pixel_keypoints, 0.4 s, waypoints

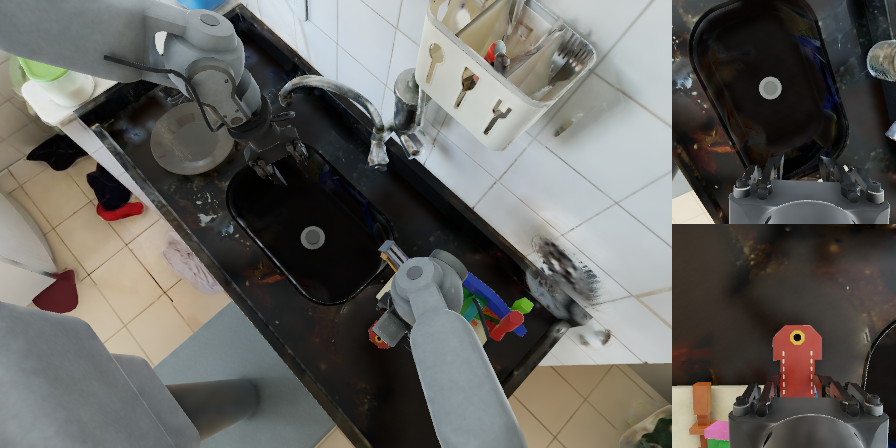R 120 201 837, 0 36 93, -76 -61 23, 38. L -75 -83 739, 28 41 87, 90 -42 -9, 41. Camera 1080, 0 -34 -94

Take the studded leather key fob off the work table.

R523712450524720462517709452 L431375500475420500444444500
